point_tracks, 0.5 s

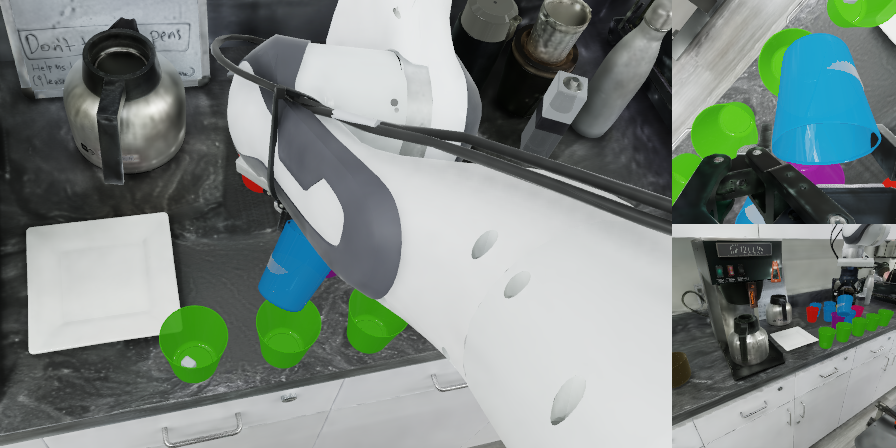R -26 20 778, -23 63 74, -83 -52 18, 73. Camera 854, 15 -53 -83
0: (338.4, 168.4, 0.689)
1: (348.0, 264.6, 0.770)
2: (278.8, 220.6, 0.786)

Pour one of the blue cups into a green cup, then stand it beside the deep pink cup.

0: (390.2, 182.6, 0.696)
1: (401.8, 233.0, 0.805)
2: (361.9, 209.6, 0.814)
